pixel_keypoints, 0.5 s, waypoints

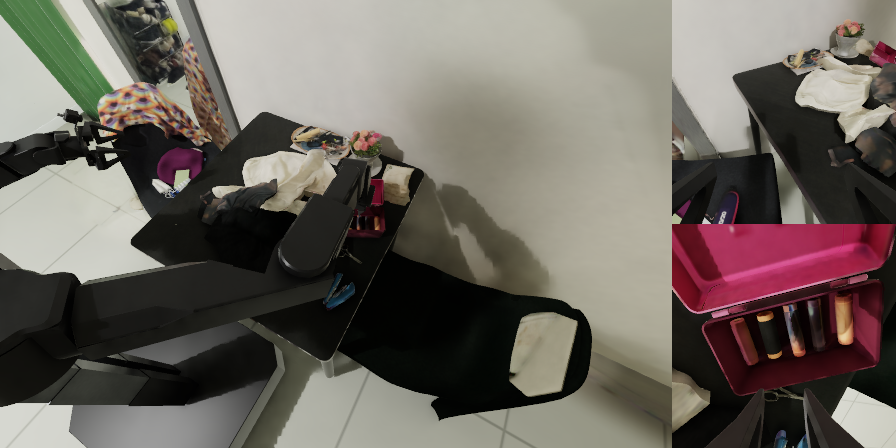R 53 -38 847, 5 53 85, 97 19 -18, 28. L -620 -234 845, 80 -24 55, 52 73 -45, 92. Camera 805, 0 -52 -85

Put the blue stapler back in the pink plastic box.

R498525348495562359507575345 L235386500292399497285363502
